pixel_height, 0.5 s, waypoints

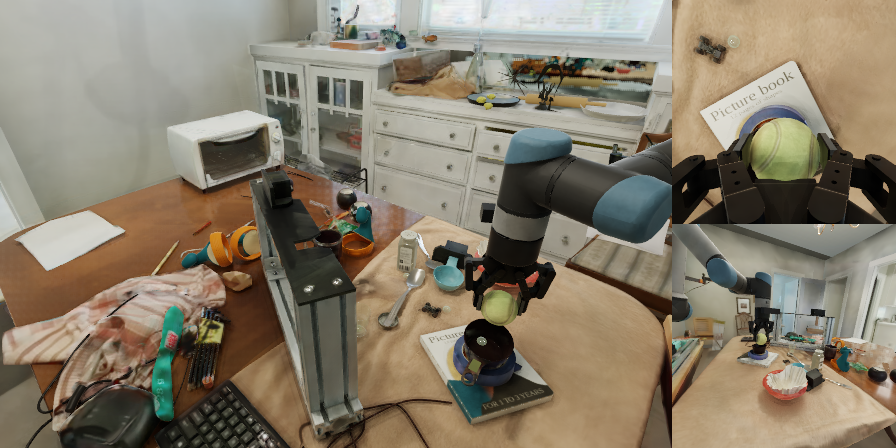R 273 465 491, 1 100 0, 98 -1 -22, 57. Camera 594, -1 52 86, 100 3 0

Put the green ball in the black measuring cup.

R496314136501511500460
